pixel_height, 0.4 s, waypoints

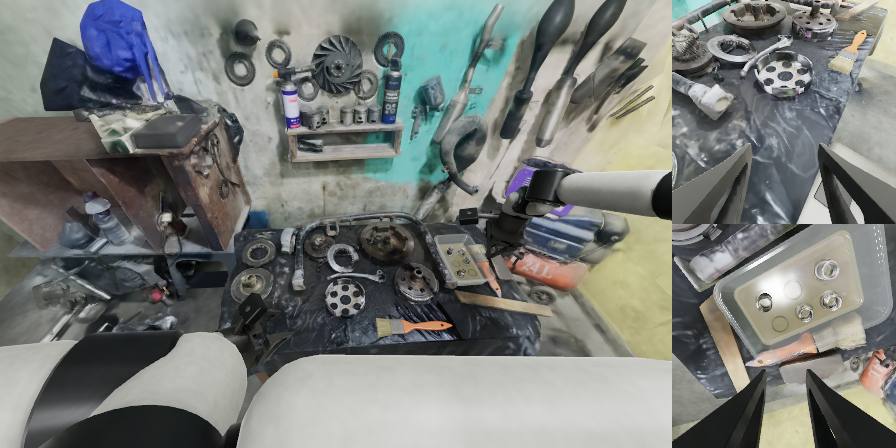R 410 523 432, -1 100 0, 35 0 94, 33. L -122 560 245, 72 47 51, 57 0 -82, 55. Base. Camera 634, 0 70 71, 100 0 0

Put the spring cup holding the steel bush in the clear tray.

done
